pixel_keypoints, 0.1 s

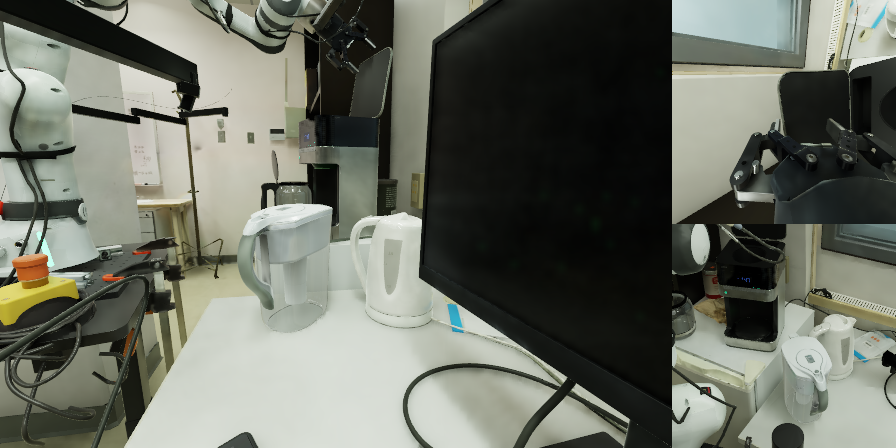R 90 -499 911, 79 55 28, -58 81 4, 80. Camera 221, 0 -98 -19

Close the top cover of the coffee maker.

R509225518548248515531284515
